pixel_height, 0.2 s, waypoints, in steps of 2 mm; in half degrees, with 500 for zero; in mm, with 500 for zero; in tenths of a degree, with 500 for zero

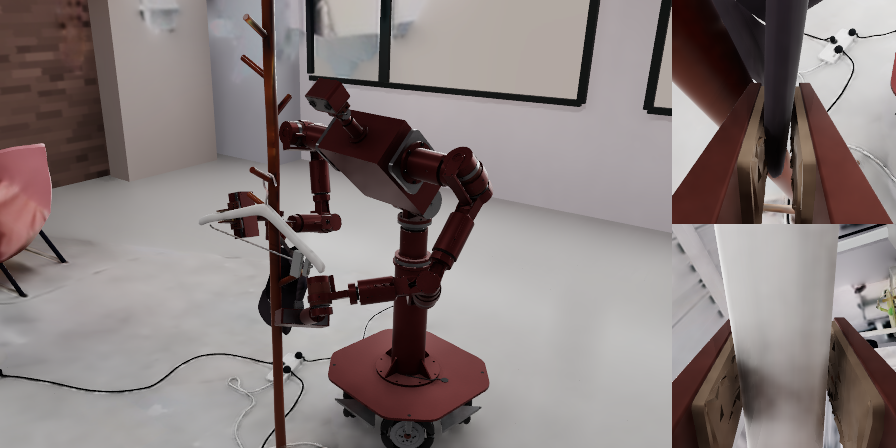R -333 593 1693, -46 -26 -85, 15 92 -36, 25. L -132 903 1616, -34 54 77, 94 21 27, 6. Base. Camera 1600, 0 34 94, 100 0 0

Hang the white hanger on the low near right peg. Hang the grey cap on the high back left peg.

R223216503500500500475 L292322348500500500494 B500500500
